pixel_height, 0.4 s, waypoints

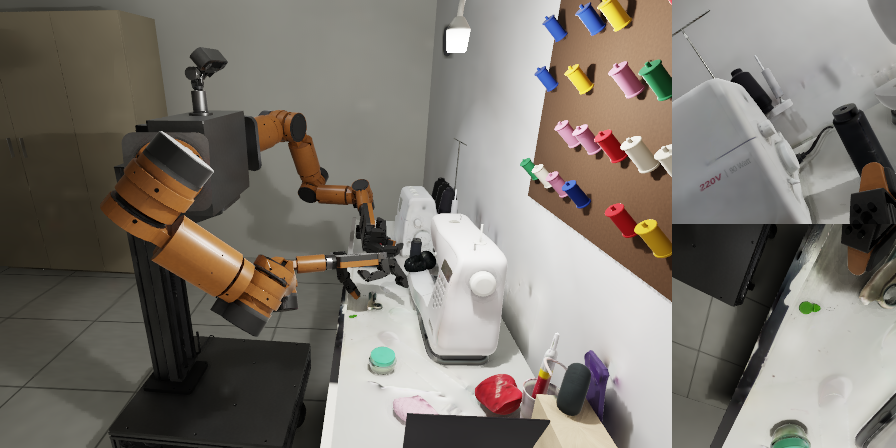R 111 652 1141, 15 98 -12, -92 18 35, 121, tips -94 -57 162, -157 -184 140, -133 -206 137, -37 -90 42, -19 -109 35. L 228 612 1431, 95 32 7, 13 -16 -98, 53, tips -95 74 149, -105 127 153, -81 145 151, -37 91 42, -19 109 34. Camera 715, 0 34 94, 100 0 0

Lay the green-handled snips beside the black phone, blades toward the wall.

R370296060501507499499t500500500i500500500m500500500r500500500l500500500 L395246103500500500499t500499501i500500500m500500500r500500500l500500500
